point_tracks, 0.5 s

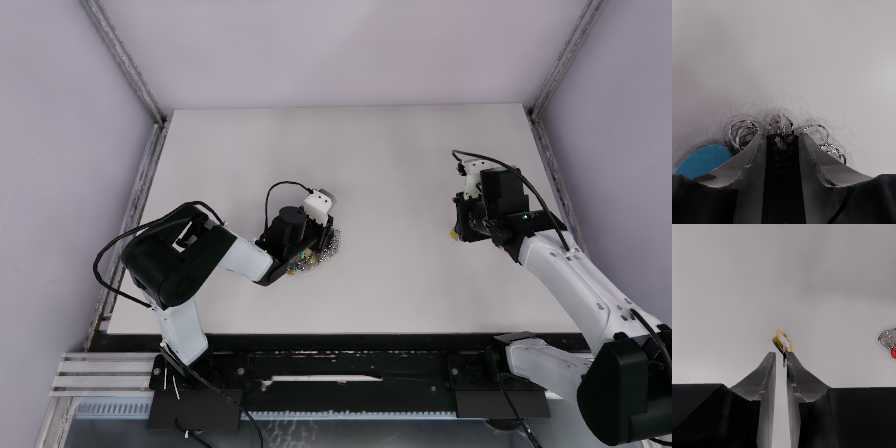R 275 4 821, -11 -16 98, 98 -19 8, 3. L -25 7 944, 55 -42 72, 80 51 -31, 21. Camera 853, -3 -49 -87
0: (490.1, 236.6, 0.703)
1: (456.7, 226.9, 0.820)
2: (466.8, 224.8, 0.822)
10: (296.5, 249.3, 0.857)
11: (332.6, 231.0, 0.937)
12: (319.8, 222.7, 0.950)

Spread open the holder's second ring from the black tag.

0: (490.1, 236.7, 0.703)
1: (457.4, 226.8, 0.820)
2: (466.1, 225.0, 0.822)
10: (299.2, 247.9, 0.858)
11: (335.2, 230.0, 0.938)
12: (322.2, 221.6, 0.951)
